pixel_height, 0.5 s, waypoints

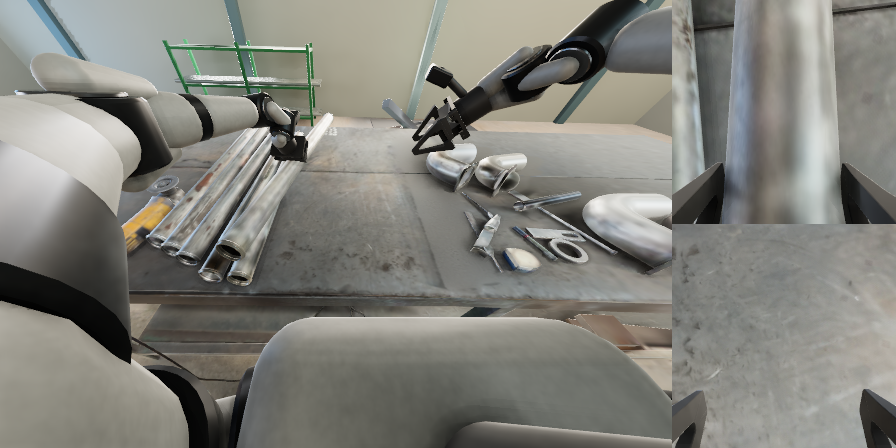R 197 181 446, -65 73 20, 28 -1 96, 75. L -125 310 609, 15 77 62, 98 -5 -18, 56. Base. Camera 462, 1 72 70, 100 -2 0

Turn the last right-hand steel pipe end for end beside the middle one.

R418142282500500500501 L295161141499488500459 B500500500
